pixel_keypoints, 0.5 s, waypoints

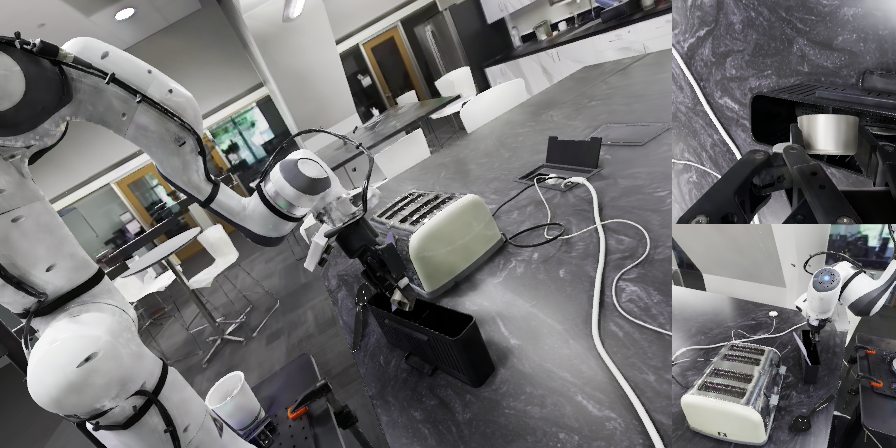R 125 133 653, 60 76 -25, -19 44 88, 41. Camera 522, -47 -83 -30

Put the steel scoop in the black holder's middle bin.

R535546515577618544574622490
